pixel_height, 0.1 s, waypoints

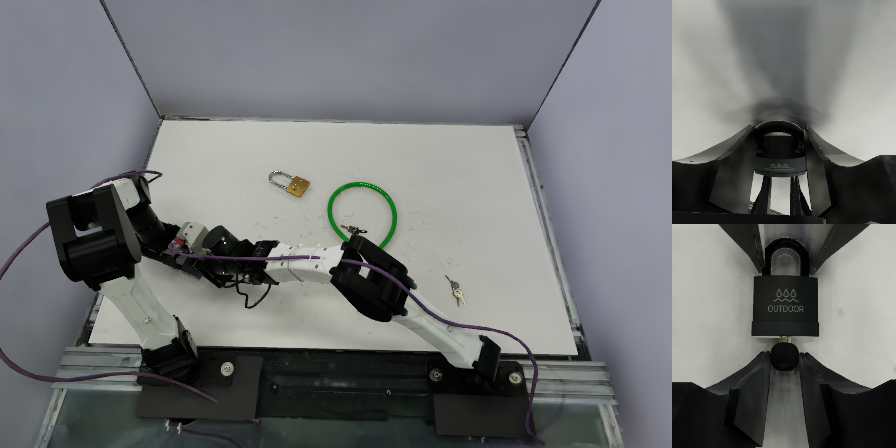R -315 898 430, -76 58 30, 37 0 93, 24. L -402 910 467, 1 100 -6, 38 5 92, 42. Camera 925, 0 85 53, 100 1 0

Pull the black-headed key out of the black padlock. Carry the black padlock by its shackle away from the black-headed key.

R210270029501500503489 L178258015502500493489
